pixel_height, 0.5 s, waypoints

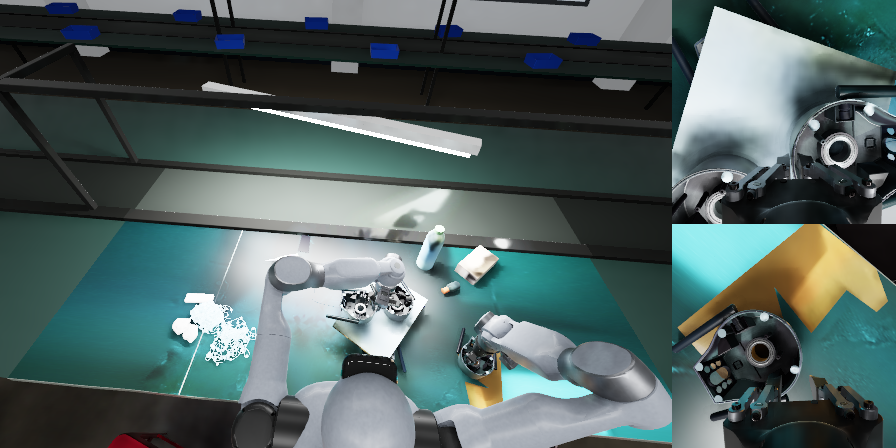R 526 1141 367, 4 100 4, -80 6 -60, 32. L 192 1122 548, -5 100 2, -95 -6 32, 9. Camera 1240, 2 74 67, 100 -3 0

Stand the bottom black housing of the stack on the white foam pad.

R466369040499500501491 L367303178497479490519
